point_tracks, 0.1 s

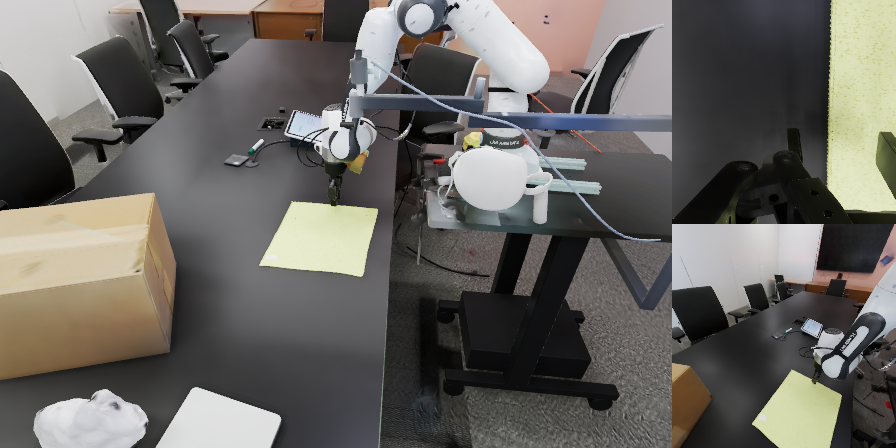R -1 -88 1563, 0 81 59, -20 57 -79, 43. Camera 877, -1 -81 -59
0: (335.7, 170.0, 1.493)
1: (337.6, 195.0, 1.588)
2: (334.0, 204.3, 1.538)

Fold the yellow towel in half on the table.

0: (335.7, 171.5, 1.497)
1: (337.6, 196.3, 1.592)
2: (334.0, 205.8, 1.541)
